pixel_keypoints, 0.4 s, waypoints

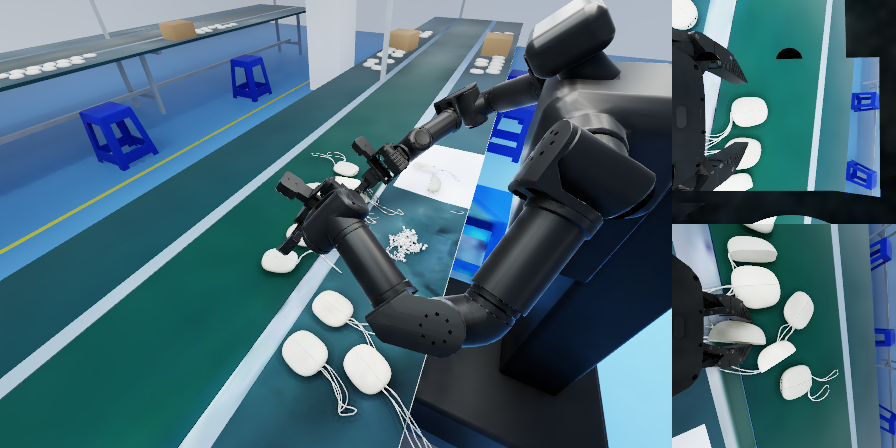R 69 -106 1129, -43 39 81, 62 -52 58, 46. L -136 44 832, -56 49 67, 30 -64 71, 108. Camera 696, 0 -74 -67

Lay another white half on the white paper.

R535431496517458508520454485 L473491500460502500441548500
